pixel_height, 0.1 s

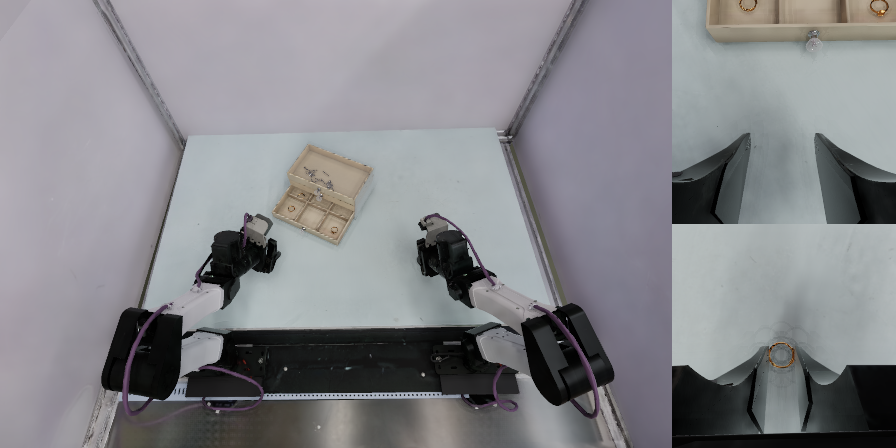R 212 932 444, -26 64 72, 94 0 33, 20. L -213 912 466, 41 50 76, 88 0 -47, 52. Camera 972, -3 86 51, 100 3 0

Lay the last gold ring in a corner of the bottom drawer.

R422247085510511510480 L269249060500500500501
